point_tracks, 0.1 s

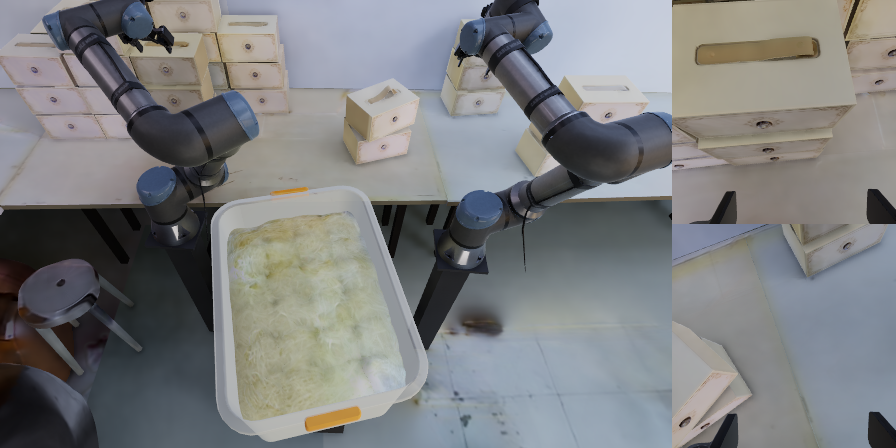R 436 -495 1257, -4 30 95, 95 31 -6, 87. L -563 -544 1235, 1 18 98, 100 5 -2, 88. Camera 1057, 2 -63 -78
0: (488.0, 41.2, 1.143)
1: (456.4, 64.4, 1.260)
2: (489.0, 74.0, 1.254)
10: (137.4, 24.8, 1.117)
11: (173.6, 51.5, 1.234)
12: (139.6, 50.0, 1.235)

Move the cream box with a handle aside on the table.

0: (453.3, 36.7, 1.198)
1: (426.9, 61.0, 1.316)
2: (455.8, 75.0, 1.296)
